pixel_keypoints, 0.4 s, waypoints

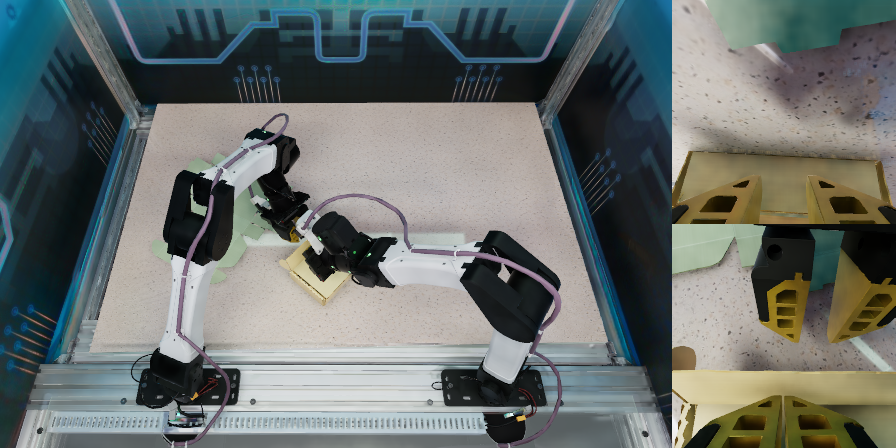R -54 59 981, -53 -5 84, 65 -66 37, 0. L -84 25 1033, 34 76 55, 68 -60 42, 23. Camera 946, 0 -50 -86

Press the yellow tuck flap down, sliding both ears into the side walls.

R505549501473545500479535500 L418480458451528465435551464
